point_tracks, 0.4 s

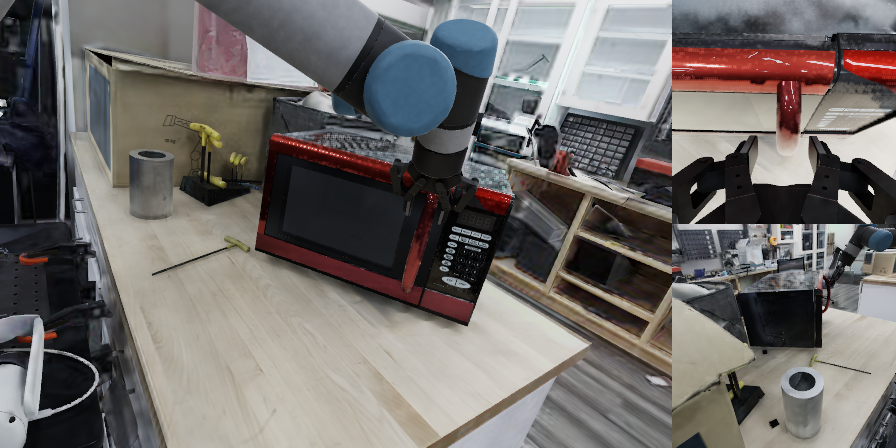R 154 -23 671, 2 64 77, 92 28 -26, 46. Camera 439, 19 -91 -37
0: (438.3, 156.1, 0.579)
1: (406.7, 205.1, 0.680)
2: (444.7, 215.7, 0.663)

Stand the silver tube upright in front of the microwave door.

0: (365.6, 114.1, 0.572)
1: (336.6, 174.0, 0.661)
2: (375.3, 182.0, 0.654)
